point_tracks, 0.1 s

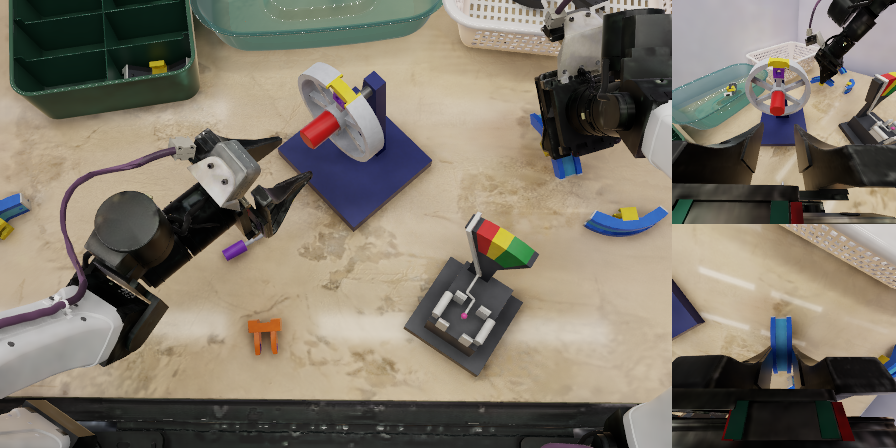R 280 -110 871, -14 -16 98, 96 -28 9, 30. L -54 -70 756, 74 -63 22, 67 72 -20, 48. Camera 848, -1 -33 -94
0: (608.5, 140.9, 0.753)
1: (540.0, 142.0, 0.868)
2: (576.5, 131.5, 0.873)
10: (200.3, 229.8, 0.729)
11: (307.1, 182.1, 0.750)
12: (266.3, 138.7, 0.763)

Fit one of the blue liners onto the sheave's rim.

0: (613.7, 127.9, 0.708)
1: (542.3, 132.4, 0.823)
2: (569.4, 122.9, 0.827)
10: (200.3, 229.8, 0.729)
11: (307.3, 182.2, 0.749)
12: (266.2, 138.5, 0.763)
